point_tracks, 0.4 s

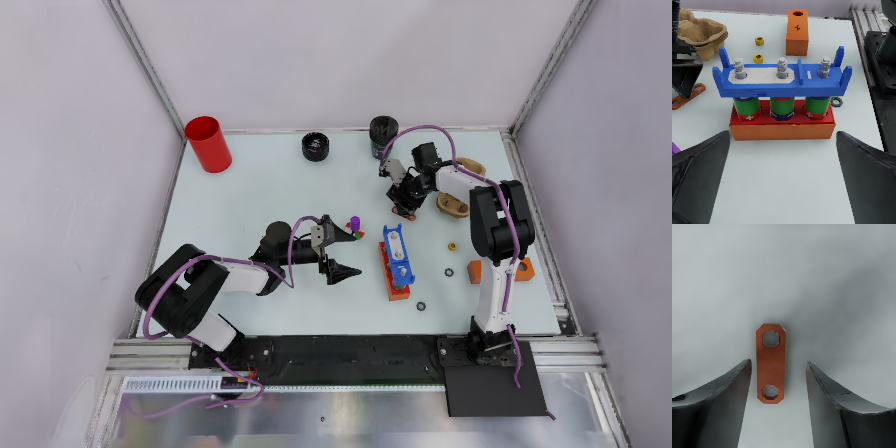R 204 -56 1116, -41 20 89, 51 -76 41, 46. L 43 73 903, 99 -8 8, 11 85 -51, 87. Camera 969, -2 -51 -86
0: (428.4, 195.0, 1.010)
1: (398.5, 213.8, 1.103)
2: (408.0, 197.8, 1.130)
10: (304.7, 258.2, 0.894)
11: (356.7, 273.8, 0.876)
12: (350.7, 234.9, 0.931)

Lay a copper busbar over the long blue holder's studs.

0: (427.7, 198.8, 1.017)
1: (398.3, 217.7, 1.110)
2: (407.9, 201.9, 1.138)
10: (304.7, 258.2, 0.894)
11: (356.7, 273.9, 0.876)
12: (350.6, 234.8, 0.931)
